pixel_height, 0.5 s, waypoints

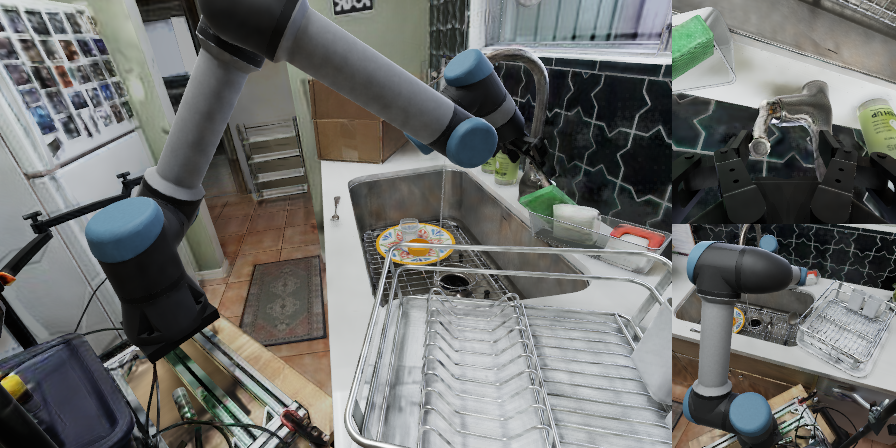R 398 298 757, 59 77 24, -38 0 92, 59. Camera 692, -6 47 88, 99 13 0

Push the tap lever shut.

R526157405501500500499
